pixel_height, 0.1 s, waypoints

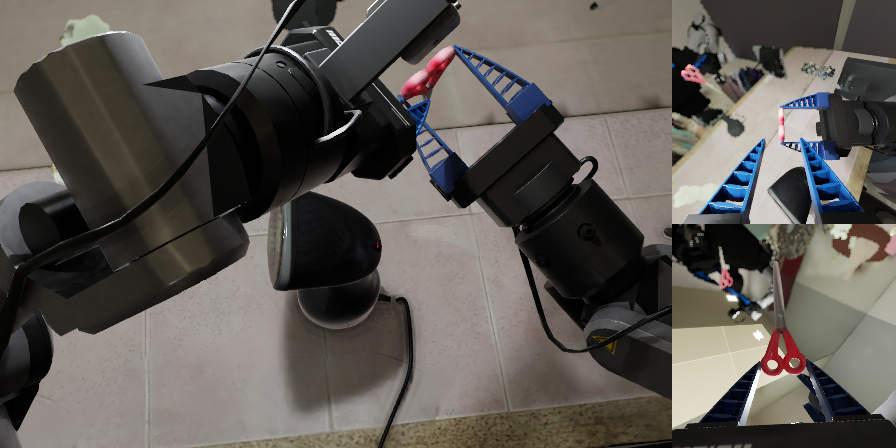R 90 498 331, -66 -24 71, -75 28 -60, 62. L 51 457 299, 54 58 61, 65 17 -74, 46. Camera 983, 0 93 36, 100 0 0

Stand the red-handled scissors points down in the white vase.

R434084485500500500459 L398087527500500500499
